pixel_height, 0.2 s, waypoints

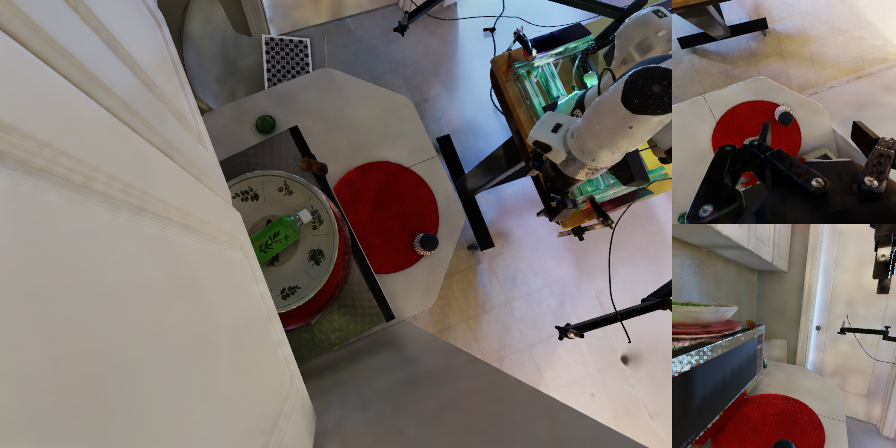R 417 789 184, 6 99 -16, 10 -17 -98, 88. Camera 1249, 0 99 15, 100 0 0

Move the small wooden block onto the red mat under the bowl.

R493187451504504514500
